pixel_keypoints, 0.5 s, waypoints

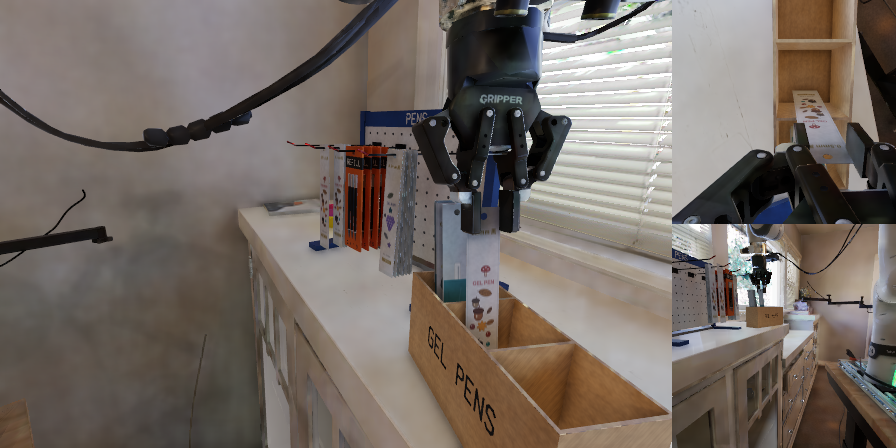R 138 -4 327, 4 99 12, -99 5 -14, 33. Camera 272, 0 -96 -27

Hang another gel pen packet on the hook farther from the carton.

R659185461675404459635406464
